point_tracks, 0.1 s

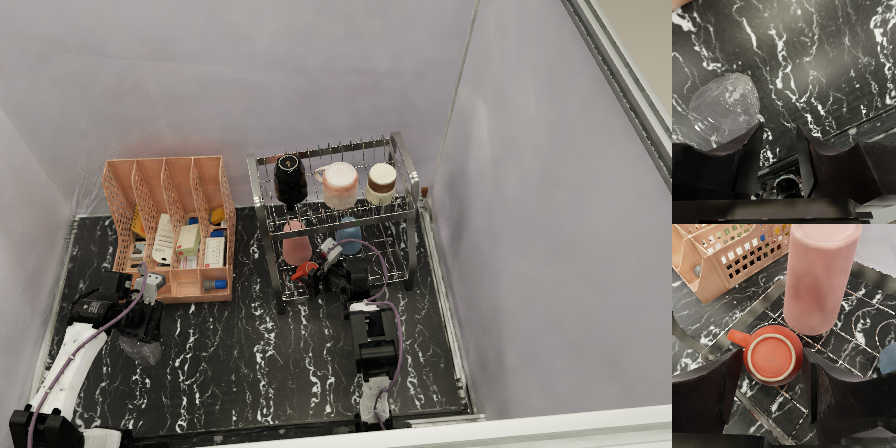R -71 130 1493, -77 -39 51, 63 -59 50, 60. L -450 266 1319, 25 21 94, 93 22 -30, 33. Camera 1419, 0 -57 -82
0: (344.0, 290.4, 1.431)
1: (300.8, 280.1, 1.472)
2: (319.9, 261.8, 1.513)
10: (121.0, 331.8, 1.206)
11: (160.9, 335.7, 1.311)
12: (143.0, 329.8, 1.327)

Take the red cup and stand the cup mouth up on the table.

0: (346.1, 292.6, 1.420)
1: (306.4, 272.4, 1.451)
2: (315.7, 263.7, 1.474)
10: (131.6, 327.0, 1.216)
11: (178.8, 331.1, 1.305)
12: (162.8, 328.9, 1.331)
